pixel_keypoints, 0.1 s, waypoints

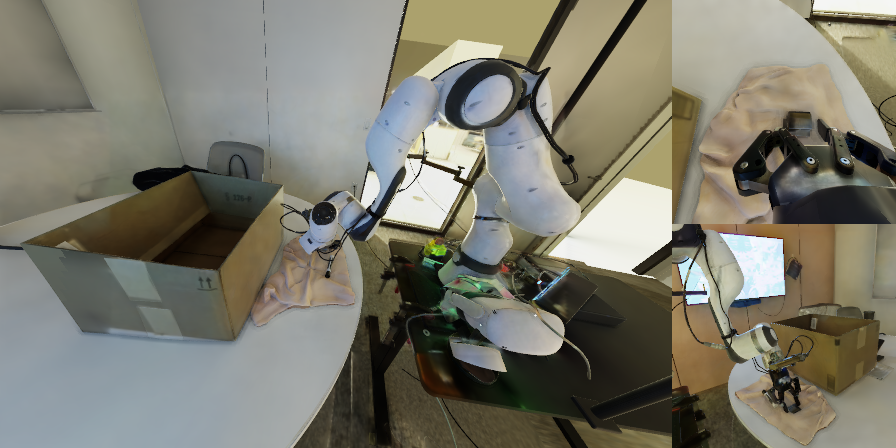R -55 104 832, -6 40 92, 99 15 1, 54. Camera 553, 14 -84 -53

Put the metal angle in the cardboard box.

R487522503484534504490536503
